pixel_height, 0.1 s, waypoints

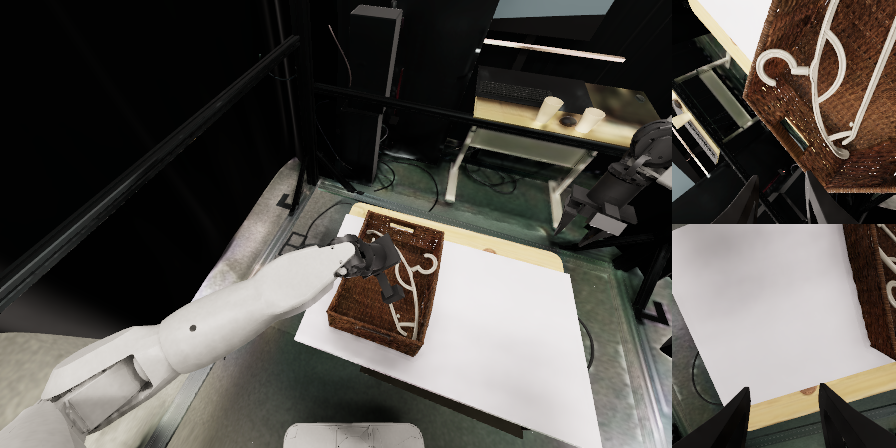R 495 479 330, -15 97 -22, -79 2 62, 44. L 139 599 350, 58 70 41, -73 67 -12, 30. Base. Camera 849, 0 80 60, 100 0 0

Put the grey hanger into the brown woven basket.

done
